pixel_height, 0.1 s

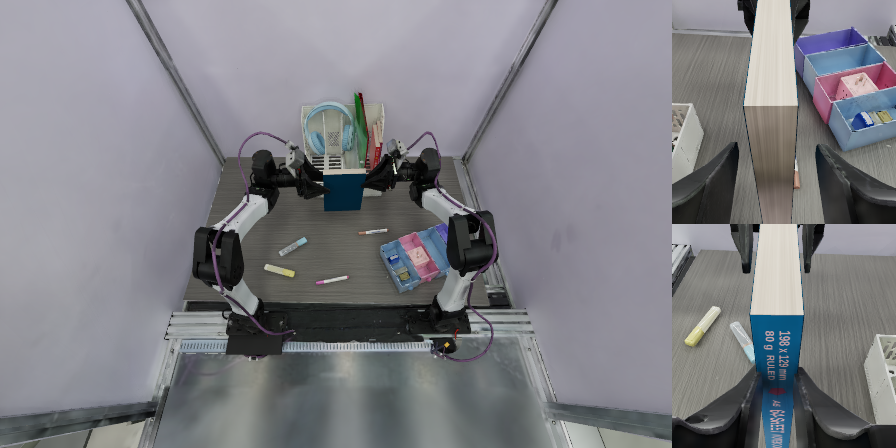R 73 675 551, -100 -3 -6, -6 2 100, 19. L -51 670 541, 100 0 4, 4 -3 -100, 46. Camera 966, -3 86 50, 100 3 0

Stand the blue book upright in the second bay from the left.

R365182291500500500481 L328183298499499500499
